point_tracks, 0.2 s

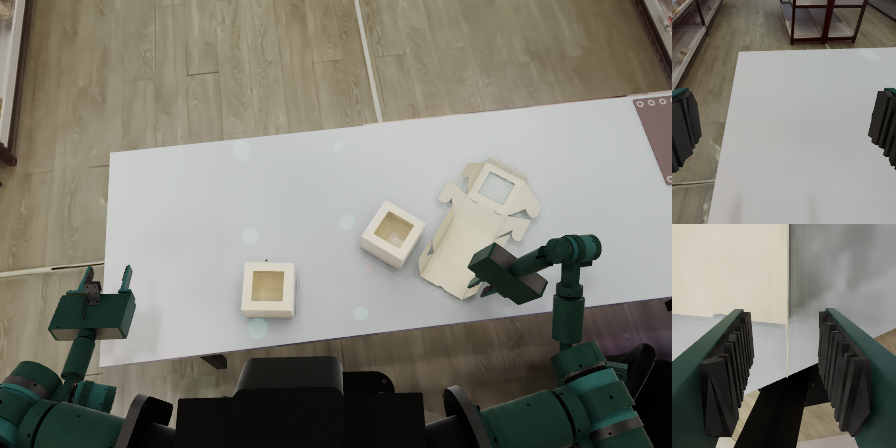R 351 156 1350, -29 35 89, 81 59 4, 31. L -517 112 1254, -1 -71 70, 100 -3 -1, 80. Camera 1385, 0 -39 -92
0: (506.8, 274.5, 1.244)
1: (470.7, 281.4, 1.349)
2: (487.1, 293.5, 1.351)
10: (93.8, 316.7, 1.170)
11: (131.2, 272.3, 1.254)
12: (87.6, 273.6, 1.255)

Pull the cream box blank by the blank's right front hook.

0: (506.4, 274.9, 1.248)
1: (470.8, 282.1, 1.353)
2: (486.5, 293.7, 1.355)
10: (94.6, 317.2, 1.172)
11: (131.9, 272.9, 1.255)
12: (88.3, 274.1, 1.257)
